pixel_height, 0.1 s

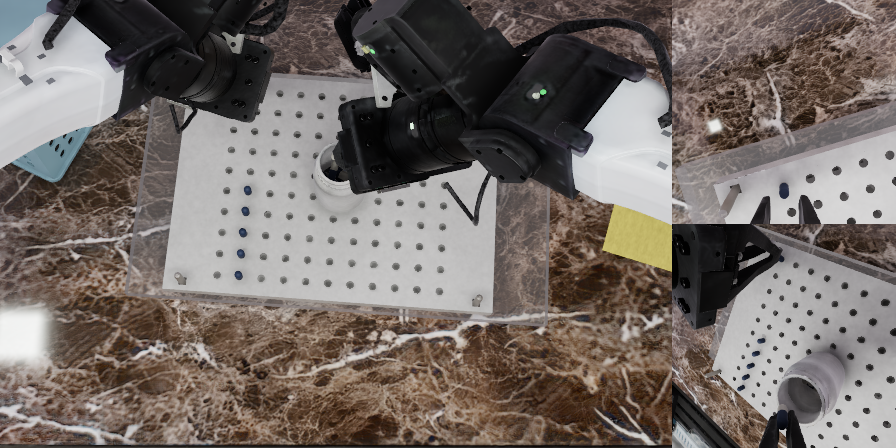R 2 735 268, -52 84 14, 82 46 33, 5. L -103 807 369, 15 93 33, 94 -3 -34, 18. Camera 875, -1 96 27, 100 1 0

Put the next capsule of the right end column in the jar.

R347152145501500501496 L233078069500500500501
